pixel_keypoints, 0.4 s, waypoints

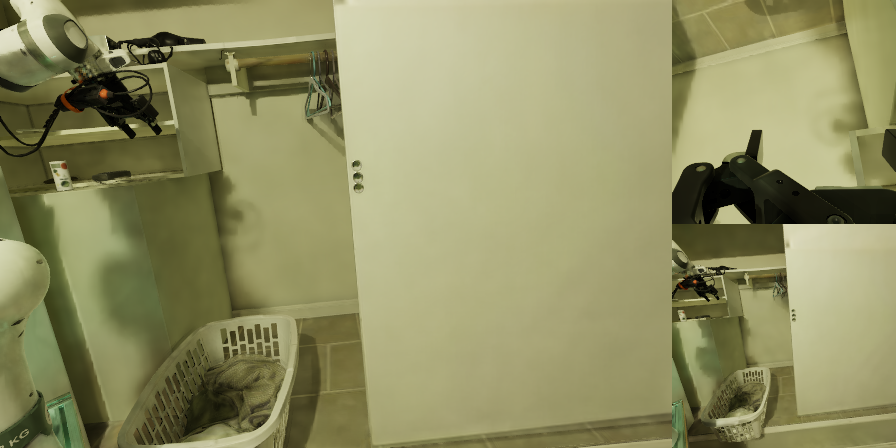R -522 -245 904, 25 62 75, -95 3 30, 87. Camera 859, -9 -97 -22

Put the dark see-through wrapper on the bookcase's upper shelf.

R251256537304302562273309548
